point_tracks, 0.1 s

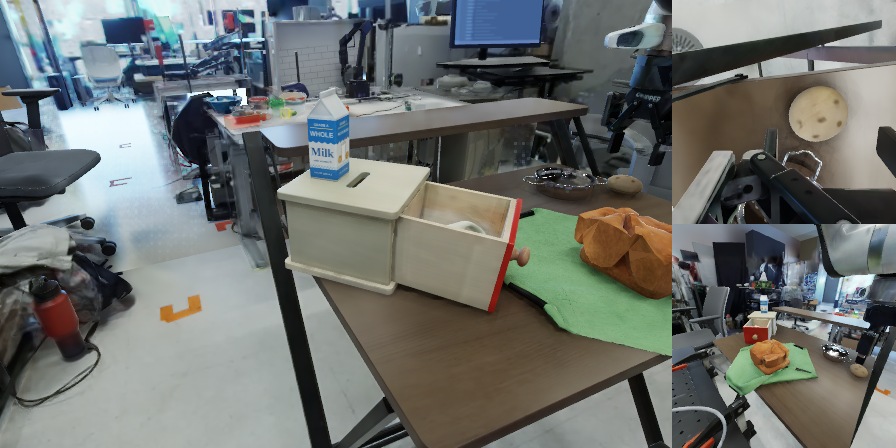R 518 -118 675, 2 89 46, 28 43 -86, 74. Camera 284, -2 -89 -46
0: (657.9, 83.9, 0.620)
1: (609.3, 149.3, 0.715)
2: (660.0, 164.7, 0.634)

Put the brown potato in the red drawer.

0: (654.4, 99.1, 0.630)
1: (606.9, 161.5, 0.725)
2: (656.4, 178.3, 0.645)
